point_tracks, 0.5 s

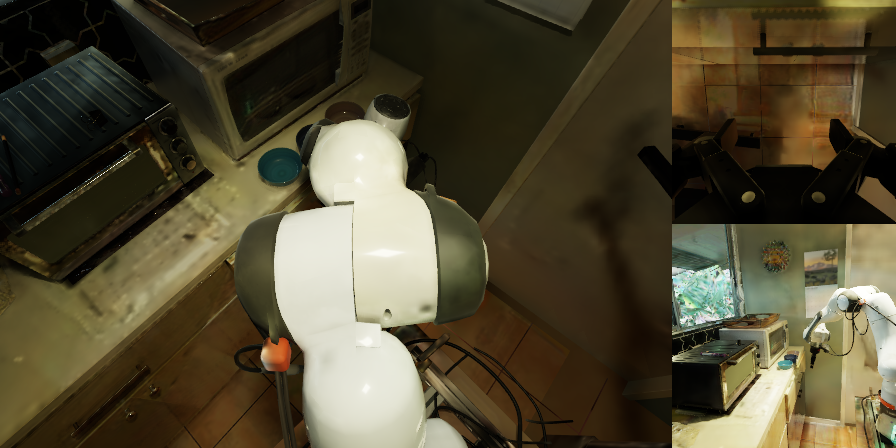R 60 -82 970, -12 38 92, 67 -65 36, 87. Camera 1027, -1 -49 -87
0: (367.4, 169.9, 0.860)
1: (345.0, 205.9, 0.951)
2: (371.1, 181.0, 0.990)

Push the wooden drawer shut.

0: (367.2, 170.4, 0.862)
1: (344.8, 206.4, 0.953)
2: (371.0, 181.4, 0.991)
